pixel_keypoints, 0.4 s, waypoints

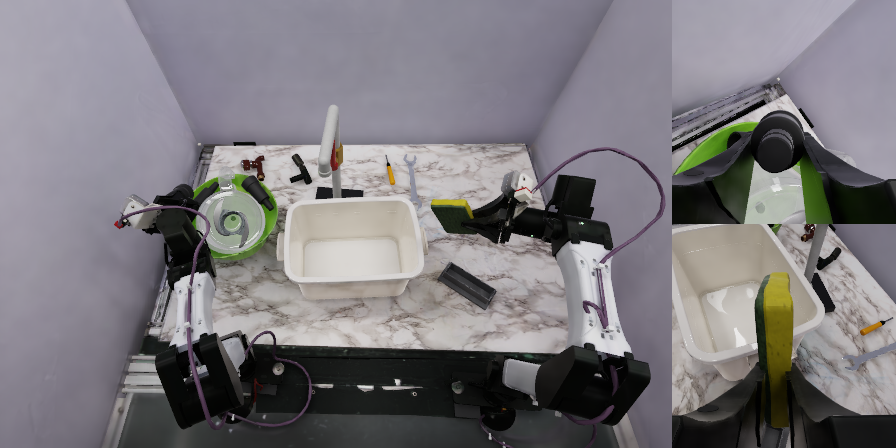R 284 -12 793, -89 -23 38, 38 -84 39, 13. L -394 -58 892, -61 -64 46, 57 -77 -30, 36. Camera 974, -3 -53 -85

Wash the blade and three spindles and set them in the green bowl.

R693511500631497503632486497 L360522521341473532337483517
